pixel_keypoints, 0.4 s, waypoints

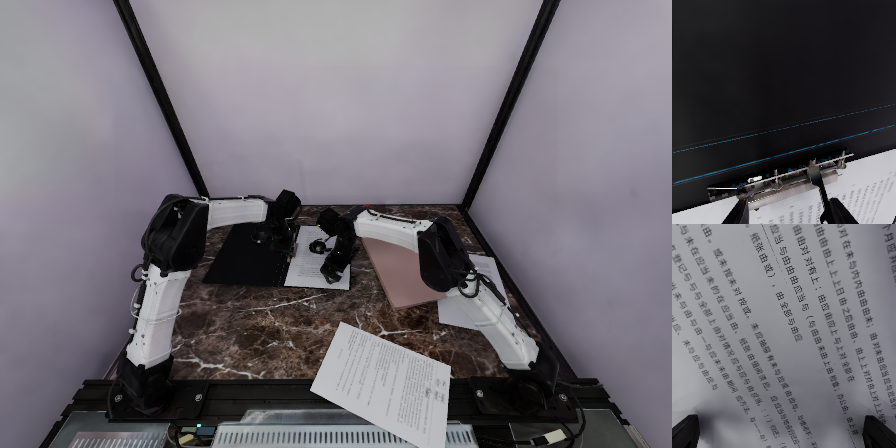R 2 156 831, -17 68 71, 47 -57 67, 94. L -166 83 881, 7 51 86, 7 -86 51, 43. Camera 675, -1 -76 -65

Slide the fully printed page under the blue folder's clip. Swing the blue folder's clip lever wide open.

R510548515496602505513563513 L445513479455531475452551477
